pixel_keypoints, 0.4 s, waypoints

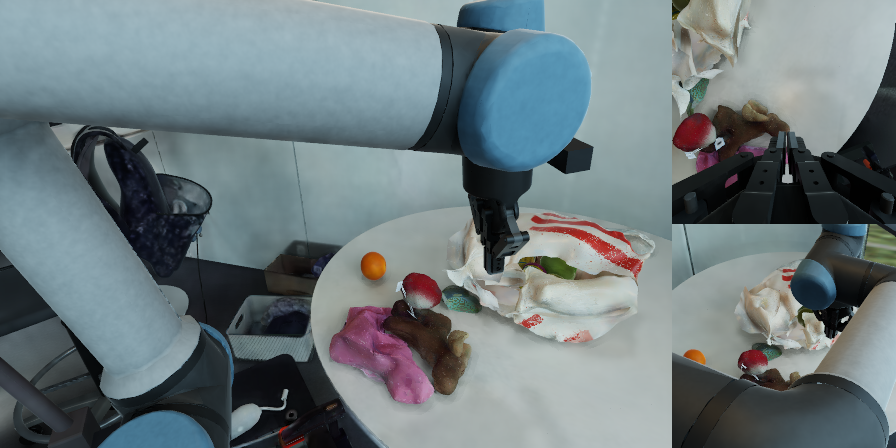R 211 47 485, 19 85 49, 3 49 -87, 3. Camera 546, -9 -90 -44

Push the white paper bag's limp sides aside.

R686429705683518688692526703
